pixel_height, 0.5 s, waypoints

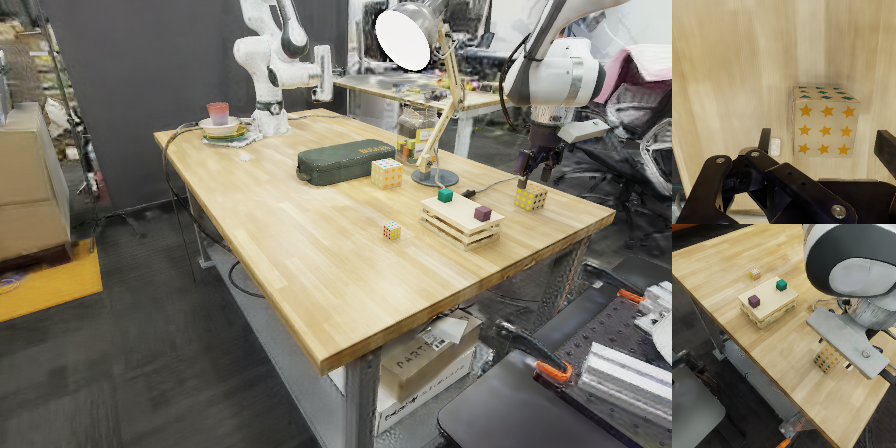R 519 397 910, 1 100 0, -88 1 -47, 87. Camera 460, -1 49 87, 100 1 0

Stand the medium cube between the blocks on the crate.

R531193038500501501501
